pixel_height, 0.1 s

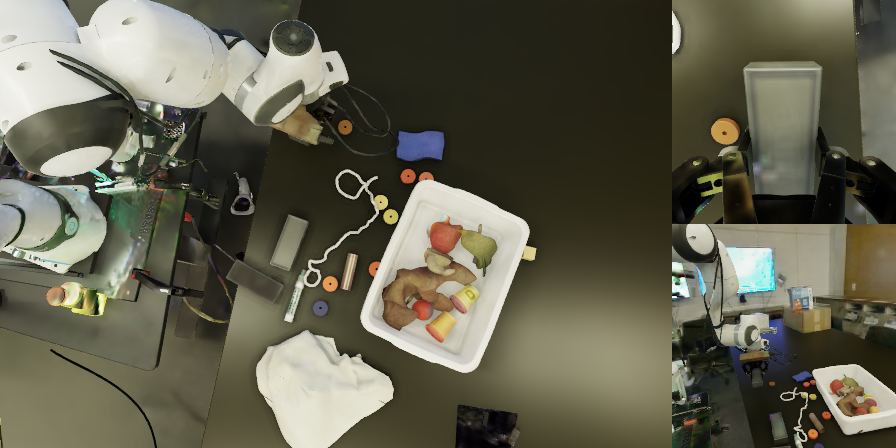R -63 1055 420, 2 100 1, -91 1 41, 51. Camera 1139, 0 99 16, 100 0 0

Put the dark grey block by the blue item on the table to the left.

R330094058499511502460
